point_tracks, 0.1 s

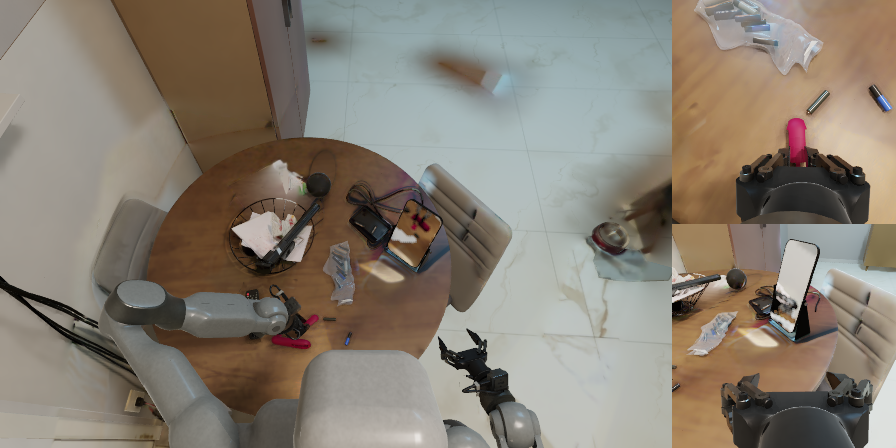R 343 322 1126, -19 -41 89, 97 -22 11, 89. L -99 340 1308, 30 28 91, 63 66 -41, 21. Camera 1325, -2 -50 -87
0: (474.2, 364.3, 1.020)
1: (435.6, 338.8, 1.120)
2: (470.6, 329.3, 1.132)
10: (292.6, 322.3, 1.198)
11: (310.4, 328.5, 1.300)
12: (303.2, 319.3, 1.316)

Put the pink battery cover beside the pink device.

10: (290.7, 317.8, 1.199)
11: (307.7, 324.5, 1.300)
12: (303.4, 317.2, 1.313)
